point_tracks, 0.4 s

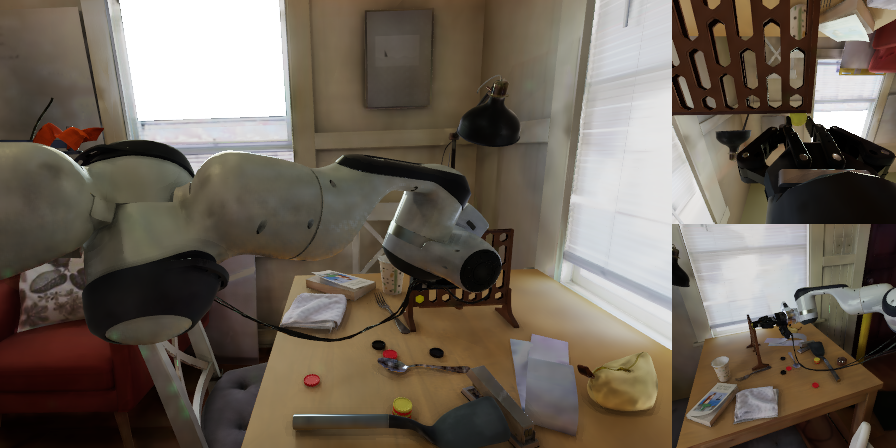R 207 4 844, -2 -19 98, -100 3 -2, 31. Camera 458, -3 -98 -22
0: (434.9, 237.1, 0.726)
1: (430.2, 225.6, 0.844)
2: (409.7, 226.1, 0.843)

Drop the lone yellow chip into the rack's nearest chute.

0: (437.5, 241.4, 0.725)
1: (430.6, 227.3, 0.842)
2: (414.2, 227.8, 0.841)
